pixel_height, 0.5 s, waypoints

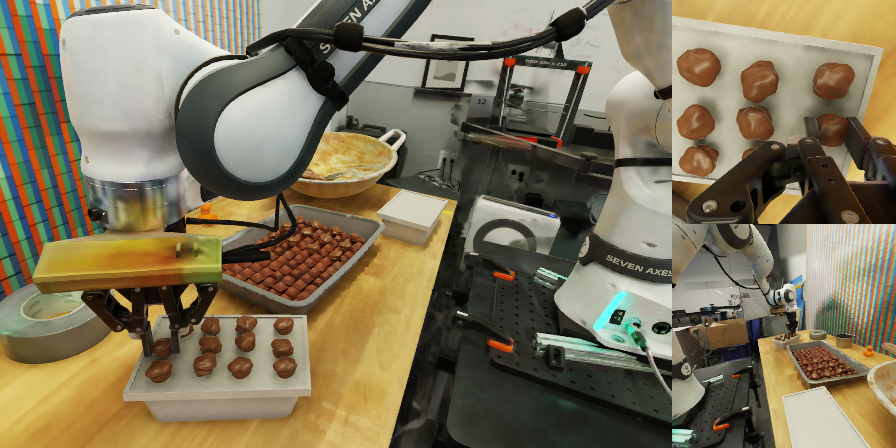R -174 339 345, 1 100 0, -97 1 -25, 22. Camera 414, 4 43 90, 100 -9 0

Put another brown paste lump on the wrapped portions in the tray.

R161320107500499500499
